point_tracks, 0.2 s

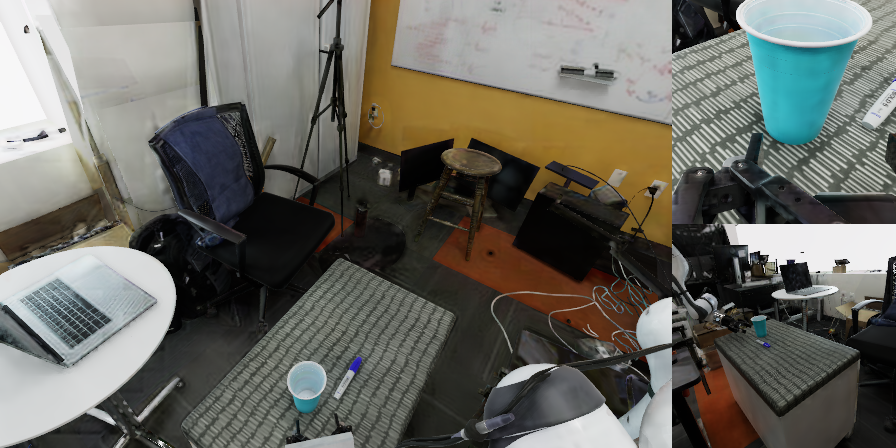R -47 476 841, -18 -24 95, 98 -8 16, 88. Camera 951, 6 -78 -62
0: (324.0, 464.0, 0.726)
1: (294.5, 423.5, 0.832)
2: (338.6, 415.7, 0.850)

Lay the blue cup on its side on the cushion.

0: (319.1, 465.0, 0.726)
1: (288.6, 423.2, 0.828)
2: (332.7, 414.6, 0.849)
